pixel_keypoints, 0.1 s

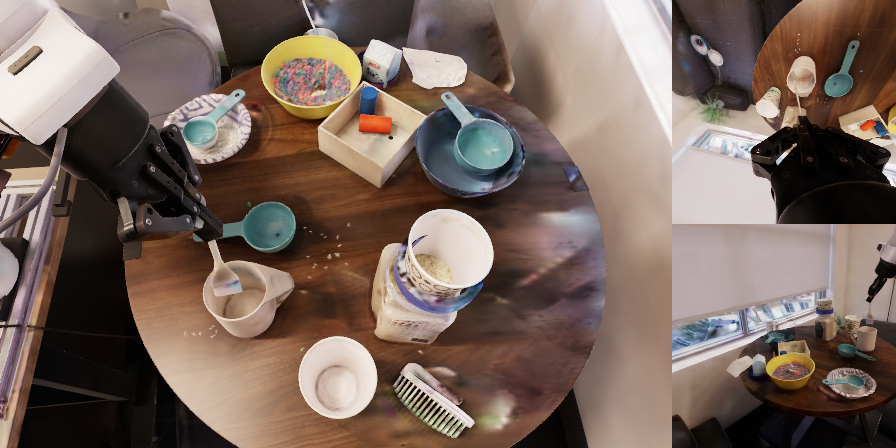R -125 3 416, 42 55 72, -6 -77 63, 3. Camera 619, 1 -46 -89

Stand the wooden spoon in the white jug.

R278391532371524529375501521
